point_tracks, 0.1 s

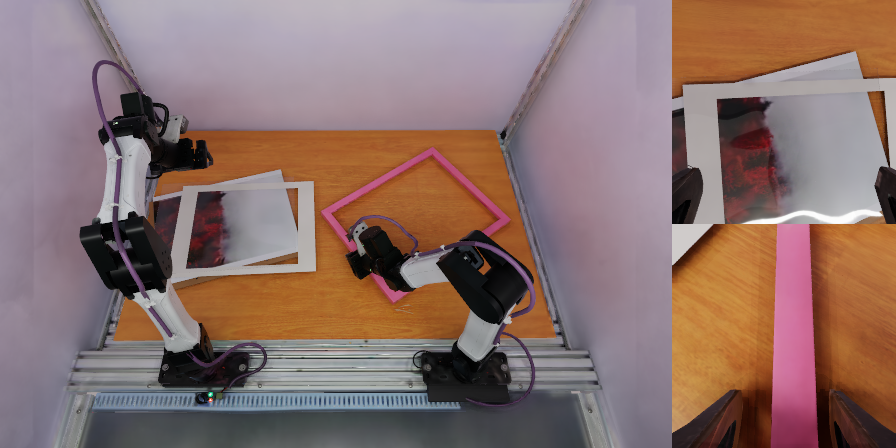R 55 79 1057, -40 -12 91, 82 -49 29, 45. L -355 -151 944, 20 4 98, 98 -9 -20, 92. Camera 967, 1 -51 -86
0: (377.6, 262.1, 0.947)
1: (346.5, 258.8, 1.047)
2: (365.5, 246.8, 1.066)
10: (160.0, 151.5, 0.826)
11: (212.6, 159.8, 0.933)
12: (171.4, 165.5, 0.955)

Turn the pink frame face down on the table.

0: (377.6, 262.9, 0.951)
1: (346.6, 259.4, 1.051)
2: (365.3, 247.5, 1.070)
